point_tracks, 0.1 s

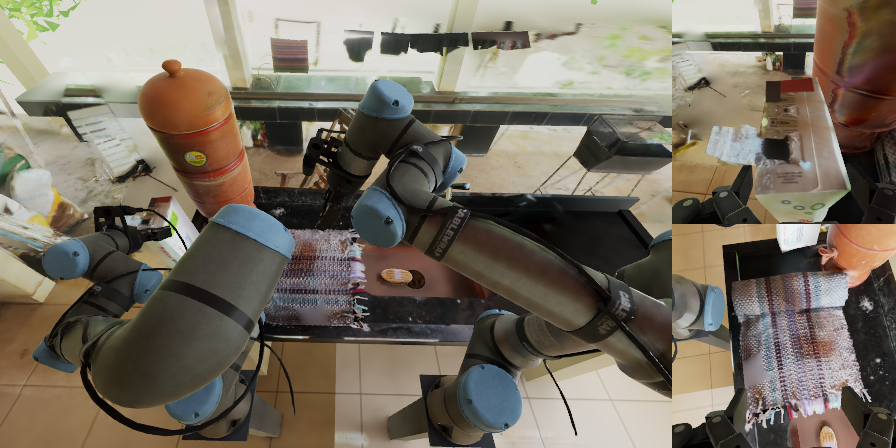R -30 -24 668, -38 53 76, 16 -77 62, 88. L -546 17 847, -7 -19 98, 100 -5 6, 88. Camera 894, 2 -63 -78
0: (343.4, 180.9, 0.577)
1: (318.6, 231.9, 0.635)
2: (327.1, 197.8, 0.701)
10: (127.6, 239.4, 0.730)
11: (172.1, 228.5, 0.851)
12: (134.8, 230.5, 0.844)

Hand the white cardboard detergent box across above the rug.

10: (130.8, 238.8, 0.742)
11: (174.3, 228.1, 0.863)
12: (137.6, 230.1, 0.856)
